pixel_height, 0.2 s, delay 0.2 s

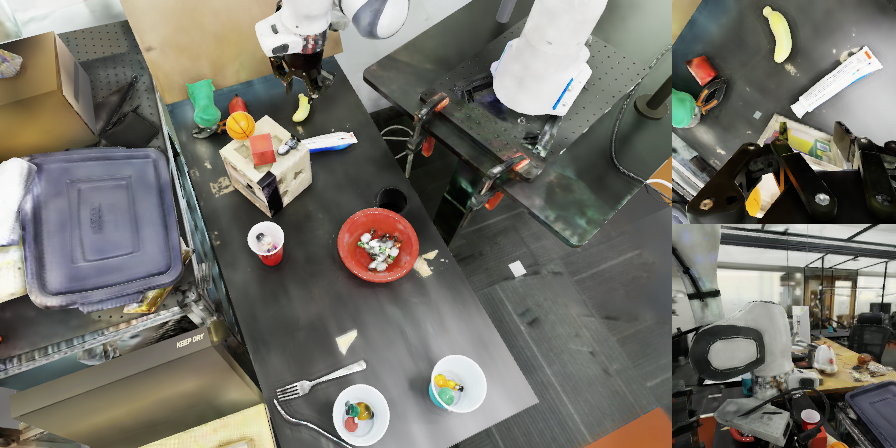R -78 749 712, -12 99 10, 91 15 -38, 49. Camera 945, 0 89 46, 100 0 0

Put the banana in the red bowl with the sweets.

R297091152504489491499
